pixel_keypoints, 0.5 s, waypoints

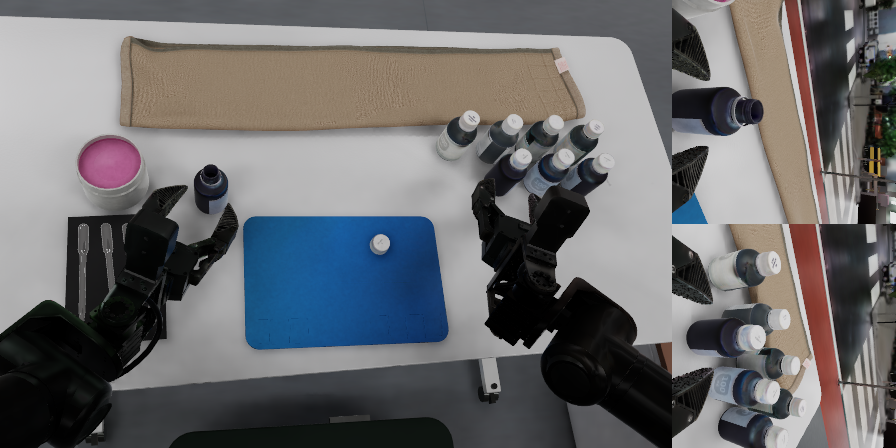R 267 -53 923, 18 -60 78, 94 35 5, 60. L -184 -37 860, 25 -64 73, 92 39 3, 61. Camera 855, 18 -37 -91

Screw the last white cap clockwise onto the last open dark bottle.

R678521500649434500699463500 L341527520402461518352429518
